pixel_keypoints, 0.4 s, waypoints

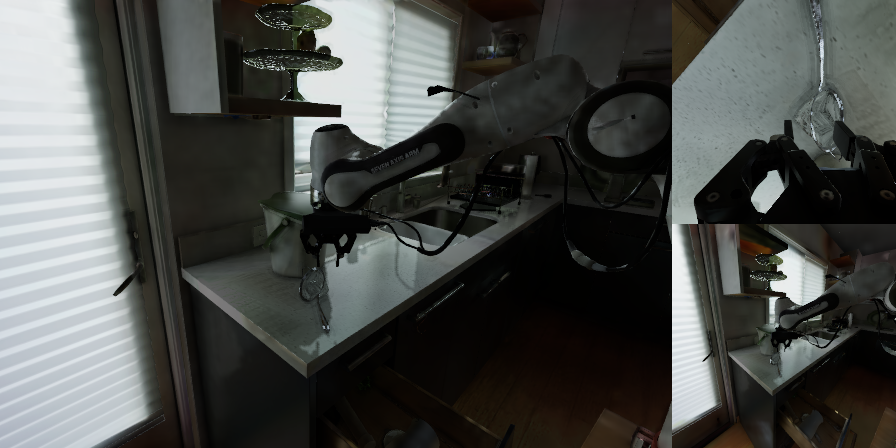R -21 98 845, -3 86 51, -100 0 -6, 46. Camera 471, 2 -96 -29

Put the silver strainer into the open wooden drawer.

R488500524502558521475558526
